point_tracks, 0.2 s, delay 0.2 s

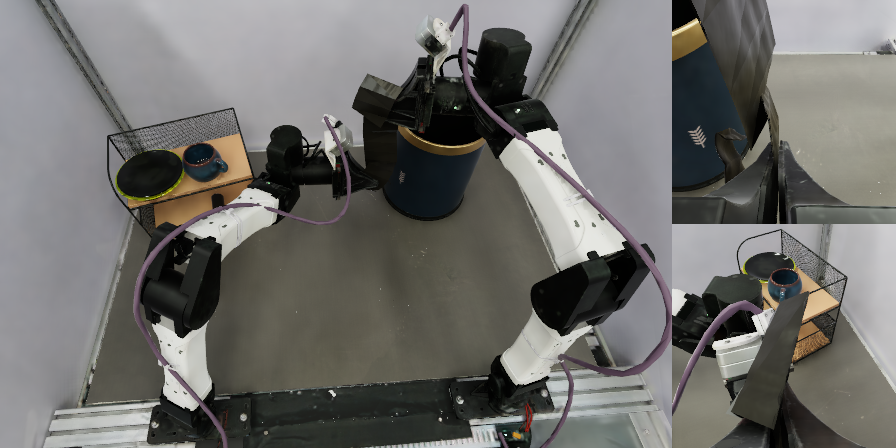R 72 -195 633, -98 -11 15, 18 -81 56, 3. L 76 -92 772, 100 -4 3, 5 83 -56, 3. Camera 858, 0 -55 -84
0: (450.8, 114.6, 0.615)
1: (377.6, 114.2, 0.626)
2: (379.1, 105.6, 0.639)
10: (315.0, 182.0, 0.767)
11: (373.4, 184.2, 0.765)
12: (372.2, 175.6, 0.778)

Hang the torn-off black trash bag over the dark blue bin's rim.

0: (451.1, 114.2, 0.613)
1: (377.8, 113.1, 0.627)
2: (379.2, 105.6, 0.638)
10: (315.9, 190.7, 0.791)
11: (372.4, 192.4, 0.790)
12: (371.4, 185.3, 0.802)
